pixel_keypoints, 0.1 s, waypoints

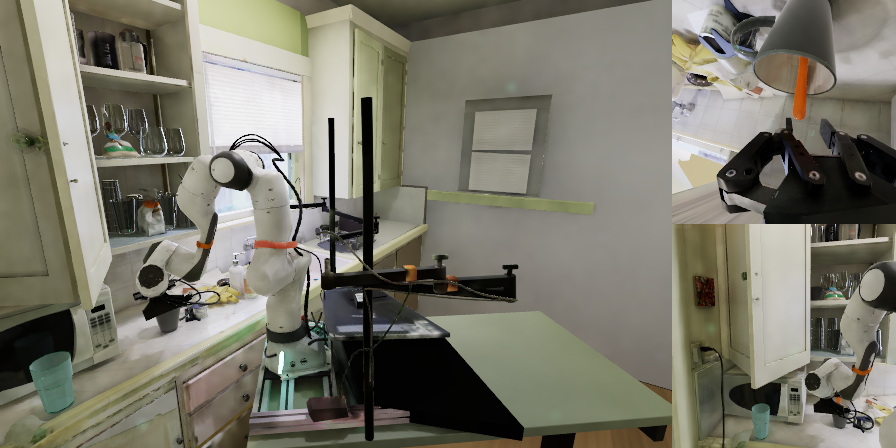R -693 267 1301, -40 32 86, -81 30 -50, 42. Camera 715, 0 -97 -23

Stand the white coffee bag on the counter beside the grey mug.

R320585473332587478312599474
